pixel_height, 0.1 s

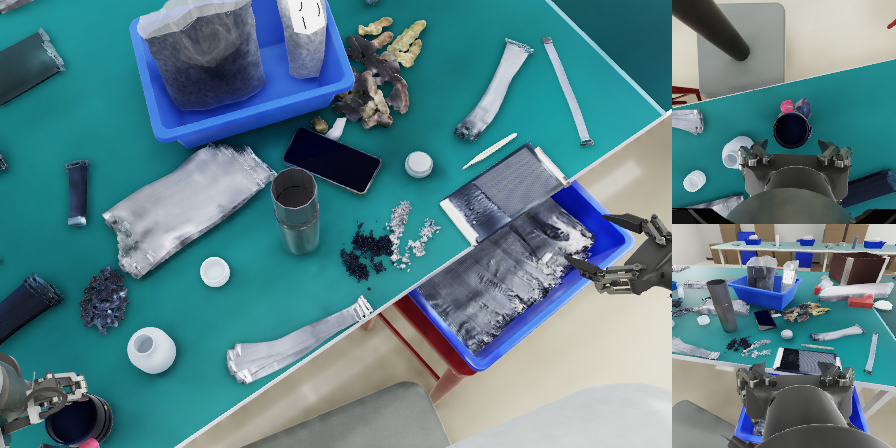R 362 872 340, -56 59 59, 71 -2 70, 89. L -393 938 107, 0 100 1, -92 0 -39, 89. Camera 1064, 0 92 38, 100 0 0

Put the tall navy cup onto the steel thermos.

L057414124499503500501
